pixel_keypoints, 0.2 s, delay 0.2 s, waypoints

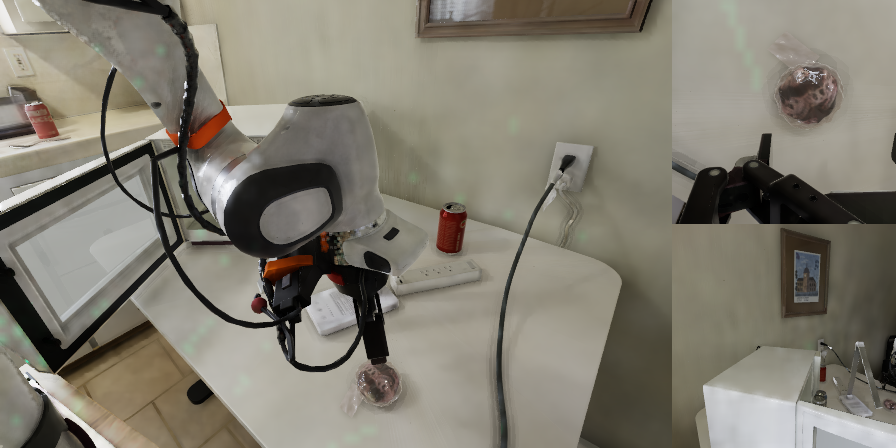R 55 167 507, 19 84 51, -7 -50 86, 88. Camera 519, -5 -86 -50

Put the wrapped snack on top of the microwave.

R527581499546724493535632502
